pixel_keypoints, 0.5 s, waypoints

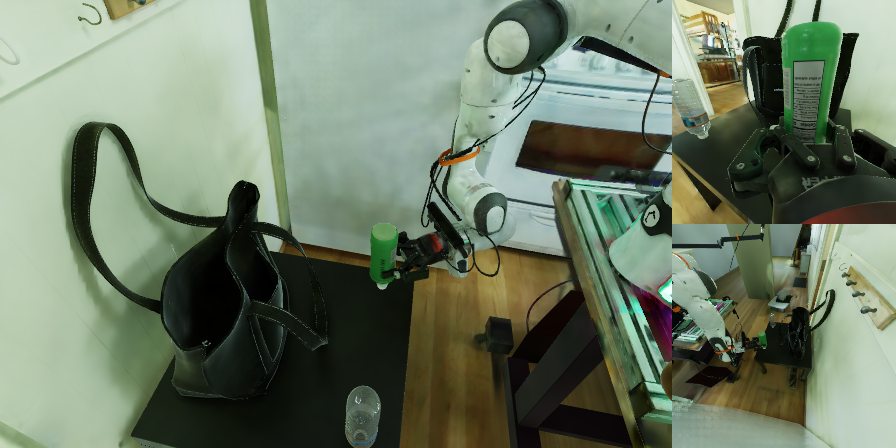R 108 100 930, -95 29 -12, -29 -65 70, 63. Camera 869, 0 -72 -70

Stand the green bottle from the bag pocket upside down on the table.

R584561526543592535537572503
